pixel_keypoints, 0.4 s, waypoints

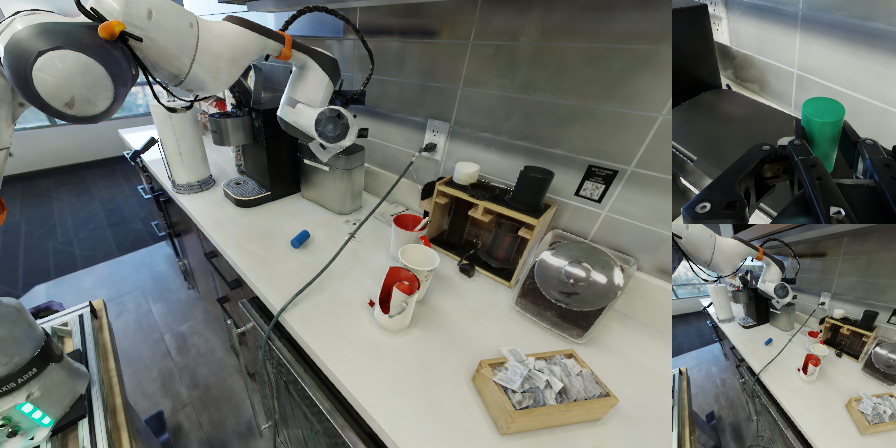R 33 -284 912, 12 -26 96, 99 7 -11, 30. Camera 521, 1 -84 -54

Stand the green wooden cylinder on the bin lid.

R505359508505362505511361509
